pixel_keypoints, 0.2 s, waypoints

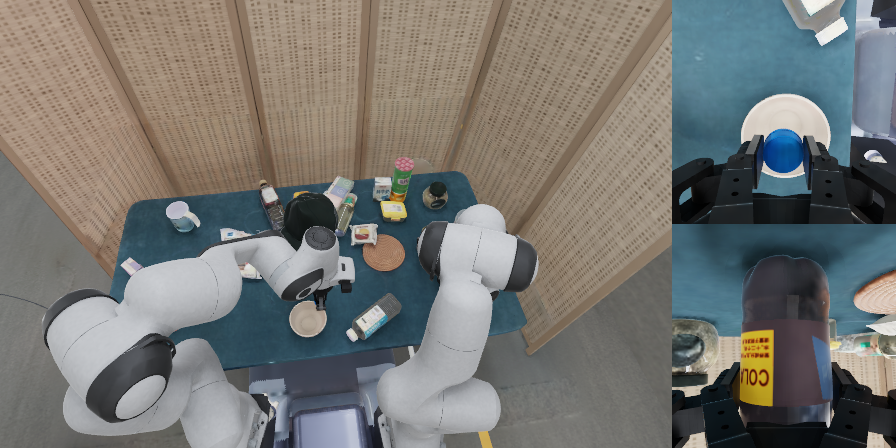R 328 52 1373, -36 -50 78, -93 30 -23, 54. L -47 216 1112, -4 57 82, 8 82 -56, 27. Camera 1237, 1 -57 -82

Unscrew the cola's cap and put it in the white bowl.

R611551503605514504579528500 L478598527479628533479618518
